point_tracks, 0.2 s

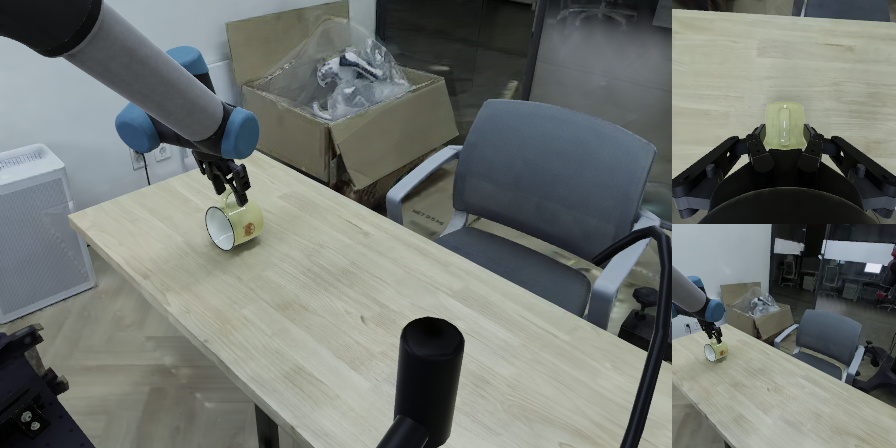R -209 -61 1161, 16 72 67, 74 37 -57, 60. Camera 689, 0 -84 -54
0: (212.2, 144.3, 1.080)
1: (218.2, 186.7, 1.184)
2: (243.7, 200.3, 1.138)

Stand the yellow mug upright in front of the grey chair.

0: (200.4, 151.0, 1.067)
1: (216.2, 186.1, 1.180)
2: (241.7, 199.5, 1.134)
